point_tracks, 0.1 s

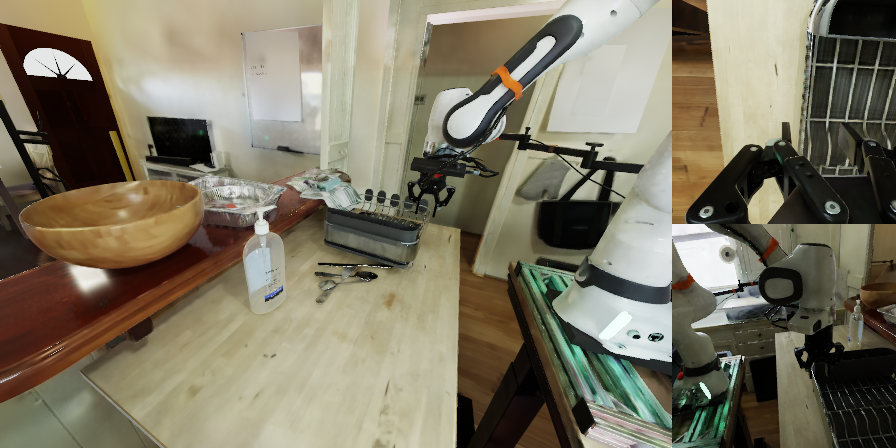R 287 -38 774, -2 90 43, -91 -20 37, 46. Camera 464, 4 -90 -43
0: (432.8, 175.2, 0.722)
1: (436.2, 214.0, 0.762)
2: (414.9, 210.2, 0.787)

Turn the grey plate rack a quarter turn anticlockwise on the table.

0: (432.5, 176.4, 0.727)
1: (435.4, 215.2, 0.766)
2: (414.1, 210.9, 0.792)
